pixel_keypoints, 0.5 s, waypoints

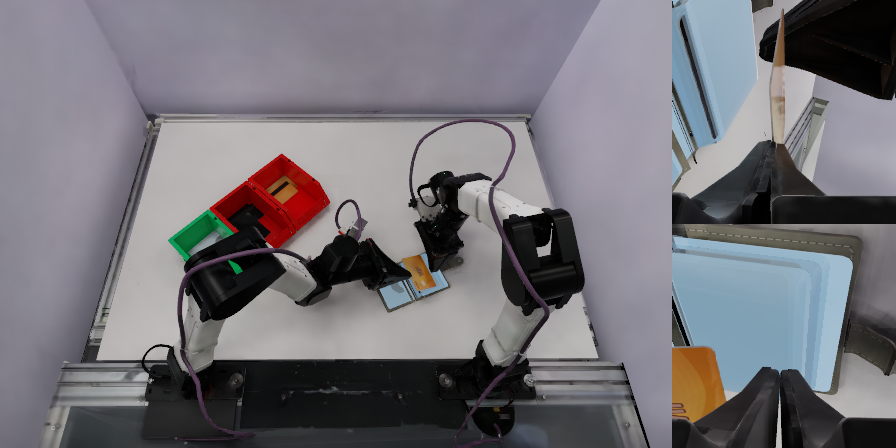R 230 97 999, -18 56 81, 92 -20 35, 0. L 156 111 962, 88 -11 47, 32 -59 -74, 1. Camera 948, 0 -51 -86

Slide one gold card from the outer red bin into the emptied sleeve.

R618518507594561504601558505 L503601500548584510546588504
